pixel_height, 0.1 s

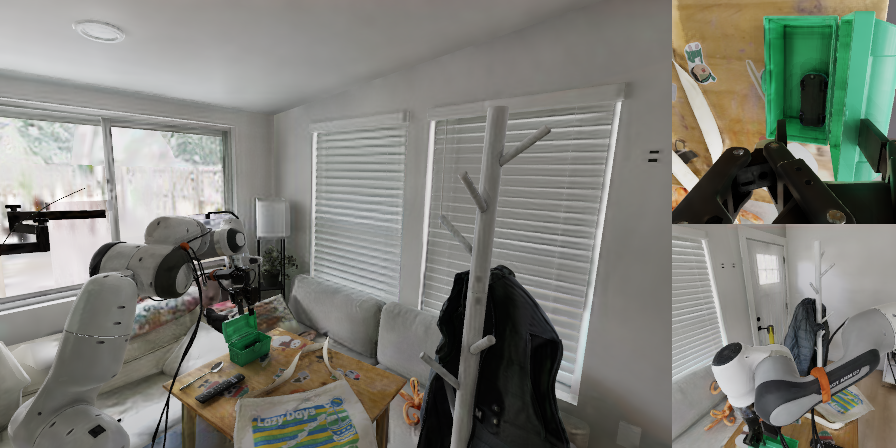R -315 516 1158, 19 97 -17, -79 26 56, 56. Camera 668, 0 15 99, 100 -3 0

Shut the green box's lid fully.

R249319144517501520501
